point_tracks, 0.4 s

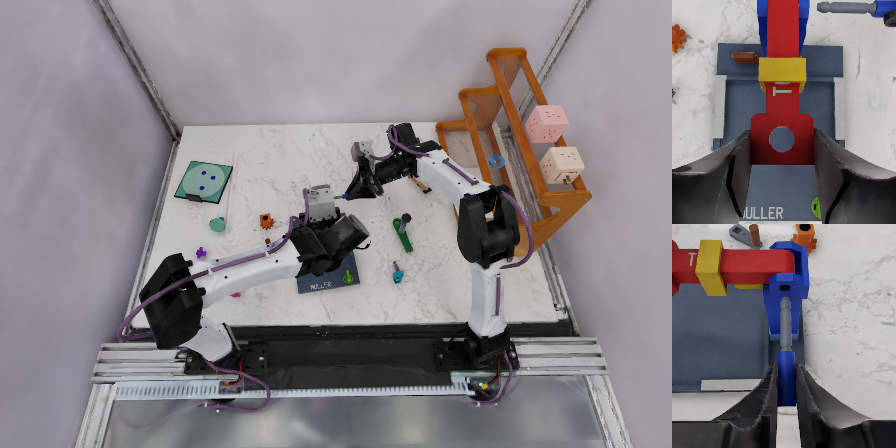R 36 -81 979, -92 31 23, -16 -85 50, 12. L -35 18 917, -13 -44 89, 98 -17 5, 41. Camera 953, -1 -50 -87
0: (392.8, 178.0, 0.951)
1: (350.6, 198.2, 0.971)
2: (348.5, 188.5, 0.986)
10: (326.8, 256.5, 0.810)
11: (333.8, 229.2, 0.918)
12: (309.7, 233.5, 0.915)

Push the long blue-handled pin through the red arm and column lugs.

0: (392.8, 178.0, 0.950)
1: (350.2, 196.4, 0.974)
2: (348.8, 190.3, 0.984)
10: (326.8, 256.6, 0.813)
11: (325.8, 231.0, 0.920)
12: (317.9, 232.4, 0.919)
